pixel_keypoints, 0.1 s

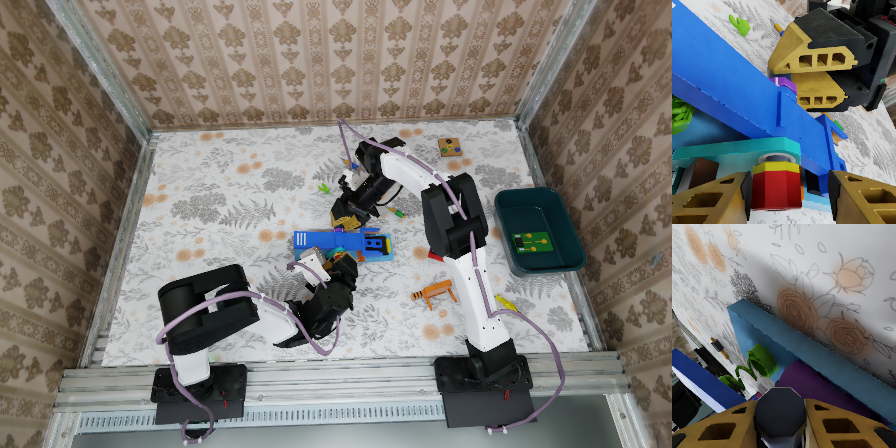R 8 1 1005, -63 66 41, 73 32 61, 21. L 7 83 945, 23 -66 71, 72 -38 -58, 40. Camera 939, -2 -49 -87

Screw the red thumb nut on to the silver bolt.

R535451500498497502508503498 L489615512511550509497561508
